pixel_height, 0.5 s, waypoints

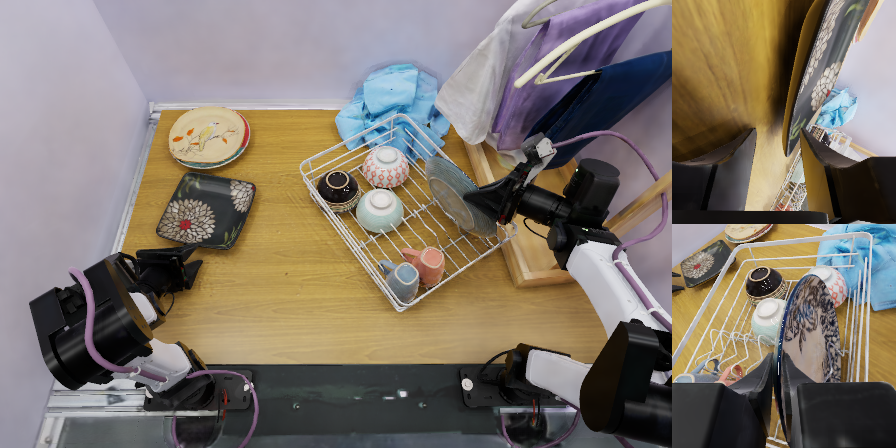R 264 652 438, -77 18 62, 64 24 73, 7. L -321 825 389, 11 52 85, -2 -85 52, 41. Camera 853, 0 87 49, 100 0 0

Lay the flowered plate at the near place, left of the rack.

R479170285499500502493 L171228159508510512501
